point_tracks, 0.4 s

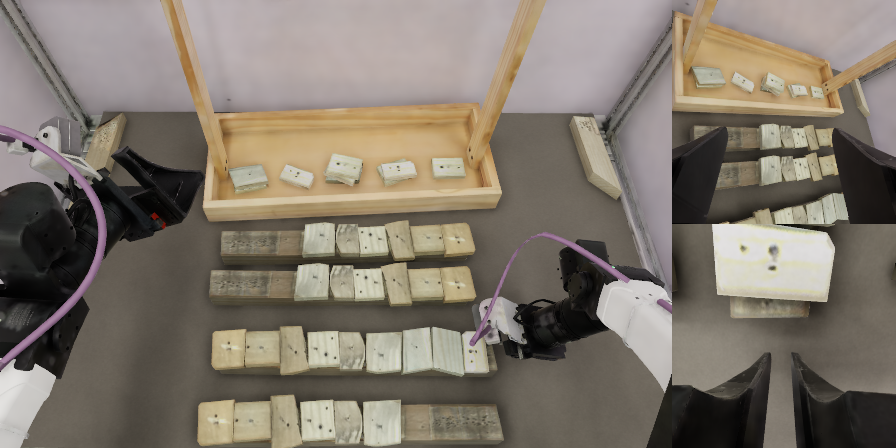R 292 203 842, -48 44 76, -5 -87 48, 17. L -212 -51 657, 31 -70 64, 80 -17 -57, 88. Camera 875, -1 -51 -86
0: (575.9, 326.6, 0.751)
1: (517.1, 359.4, 0.833)
2: (512.2, 337.1, 0.851)
10: (114.5, 253.5, 0.580)
11: (196.8, 174.2, 0.626)
12: (144.3, 192.6, 0.687)

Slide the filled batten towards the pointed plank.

0: (571.6, 333.6, 0.763)
1: (513.0, 366.4, 0.842)
2: (508.2, 344.7, 0.860)
10: (114.5, 253.5, 0.580)
11: (196.8, 174.3, 0.626)
12: (144.3, 192.6, 0.687)
